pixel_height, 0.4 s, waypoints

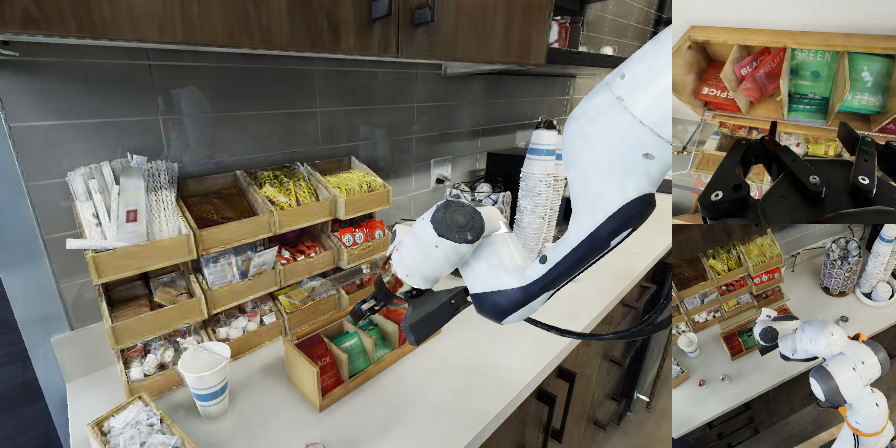R 59 407 647, -27 75 60, -80 16 -57, 76. Camera 524, -1 32 95, 100 4 0

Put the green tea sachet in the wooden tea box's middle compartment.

R384290174504474468512
